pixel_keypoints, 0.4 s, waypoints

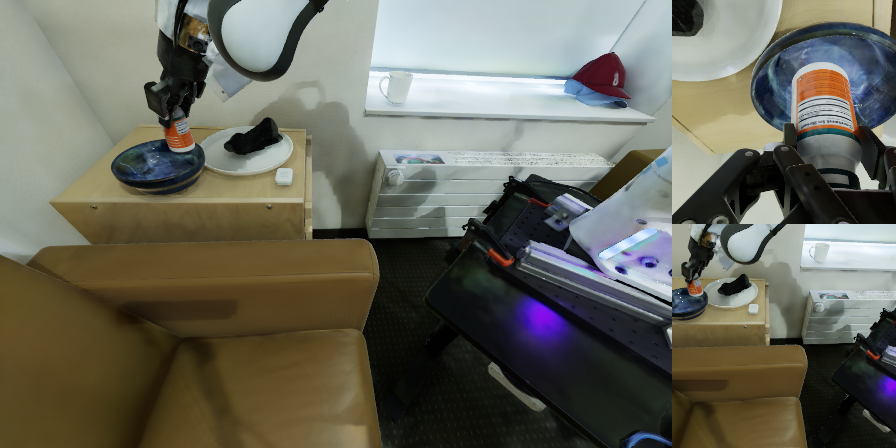R -325 -216 487, -58 45 67, -24 70 -68, 49. Camera 353, 5 -69 -72

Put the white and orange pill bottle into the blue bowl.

R330261491327337463317345517
